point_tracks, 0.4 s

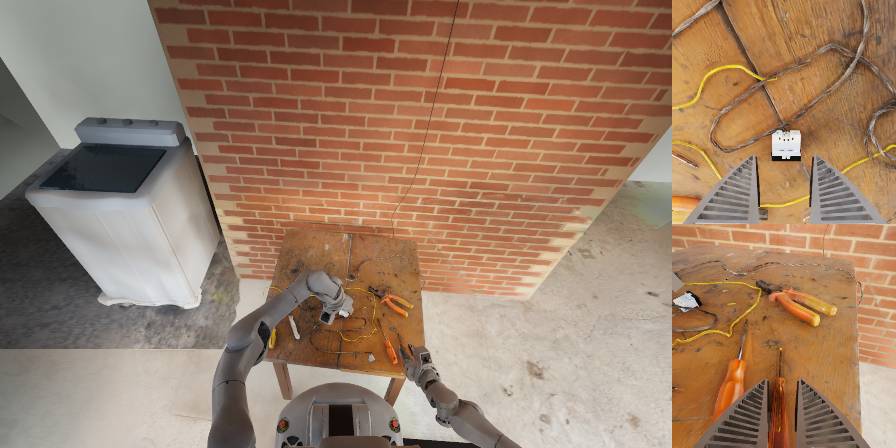R 275 491 1298, -15 -15 98, 98 -14 13, 29. L 33 352 1374, 17 41 89, -87 -37 34, 55. Camera 1293, 2 -70 -71
0: (417.9, 365.7, 1.181)
1: (400.0, 349.6, 1.295)
2: (411.7, 347.3, 1.301)
10: (339.1, 302.5, 1.267)
11: (336.0, 304.2, 1.387)
12: (351.8, 312.4, 1.361)

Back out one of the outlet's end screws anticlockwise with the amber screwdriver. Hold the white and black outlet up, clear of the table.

0: (418.5, 379.4, 1.184)
1: (400.2, 355.2, 1.288)
2: (412.3, 352.9, 1.295)
10: (339.0, 302.5, 1.267)
11: (336.0, 304.2, 1.387)
12: (351.8, 312.4, 1.361)
